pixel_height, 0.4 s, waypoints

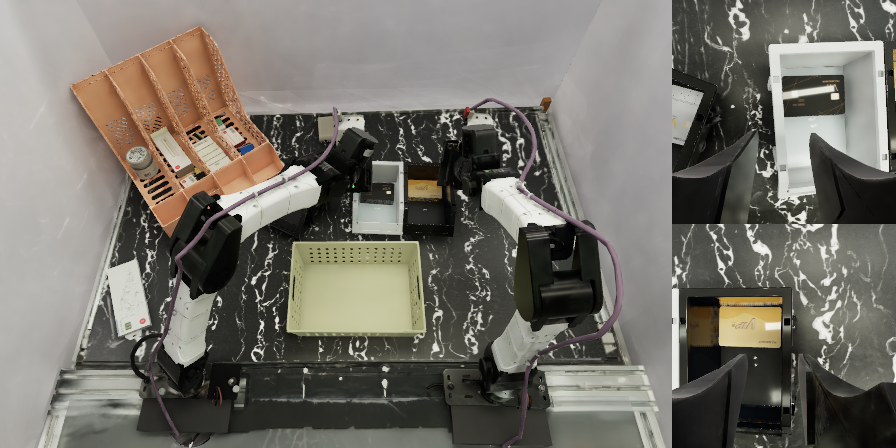R 233 862 635, -3 65 76, 99 11 -6, 42. L 9 860 630, 16 67 73, 99 -11 -12, 41. Camera 984, -3 86 51, 100 4 0

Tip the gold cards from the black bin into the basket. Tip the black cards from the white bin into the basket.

R453174122502500500499 L352176121503494501501
